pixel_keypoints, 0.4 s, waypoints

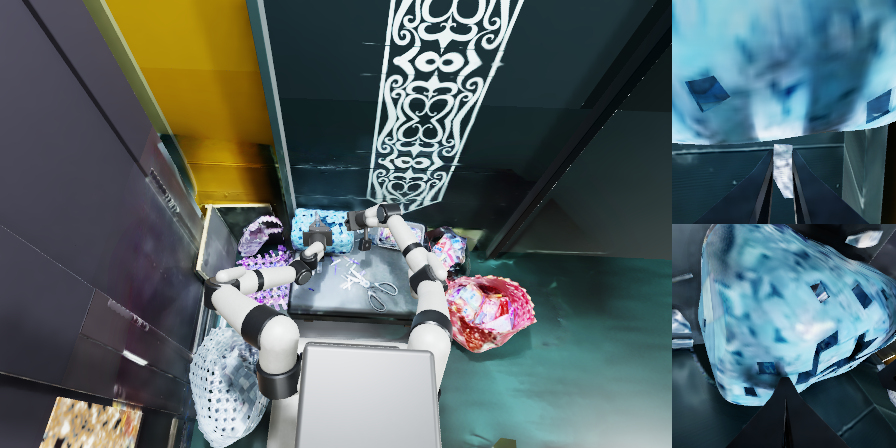R 38 -3 1425, -56 13 82, -82 8 -57, 0. L -66 -4 1395, -4 -64 76, -100 3 -2, 14. Camera 1340, 0 -51 -86

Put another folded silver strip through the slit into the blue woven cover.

R531492500 L483536510479501508485501508
